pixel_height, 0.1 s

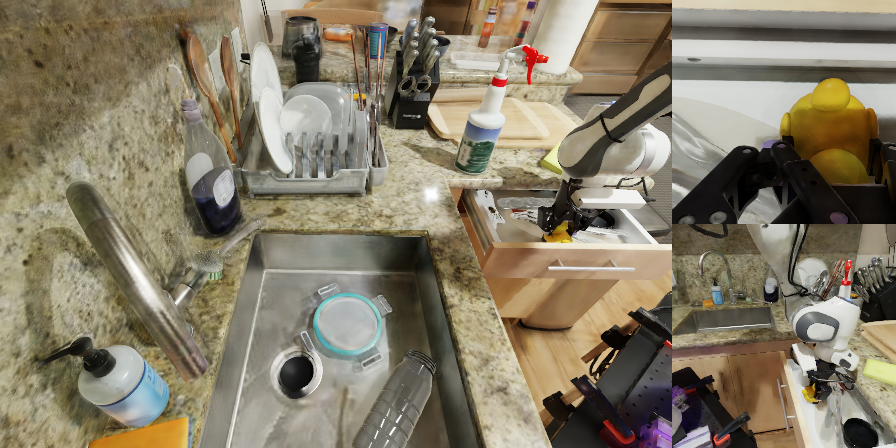R 588 618 593, 0 98 -20, -100 0 2, 49. Camera 673, 1 69 72, 100 -1 0

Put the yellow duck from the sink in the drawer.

R556239058500500500460
